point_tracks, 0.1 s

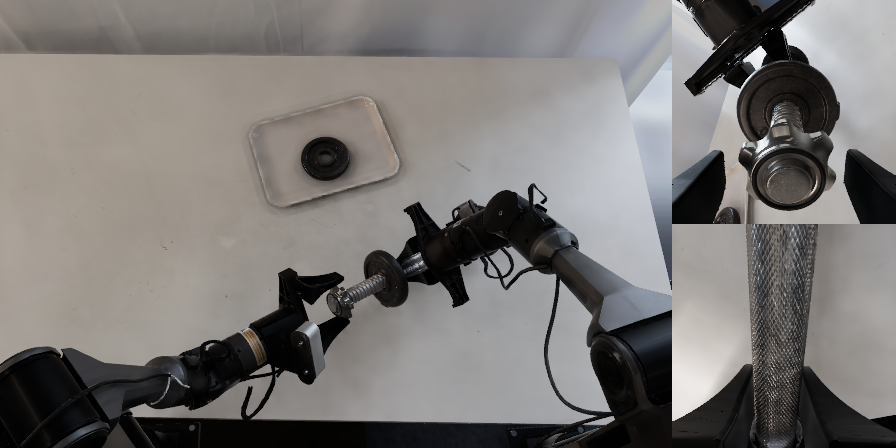R 114 69 876, -52 35 78, 44 89 -11, 25. L 0 115 808, 79 -35 50, 12 89 44, 69. Camera 930, -1 -41 -91
0: (460.2, 243.2, 0.783)
1: (401.3, 255.0, 0.878)
2: (414.0, 280.1, 0.874)
10: (266.9, 339.3, 0.748)
11: (339.9, 326.4, 0.828)
12: (332.6, 276.2, 0.789)

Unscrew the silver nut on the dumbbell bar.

0: (460.3, 243.1, 0.783)
1: (404.8, 261.7, 0.877)
2: (410.5, 273.0, 0.875)
10: (268.5, 341.5, 0.748)
11: (327.3, 312.5, 0.846)
12: (348.0, 292.9, 0.772)
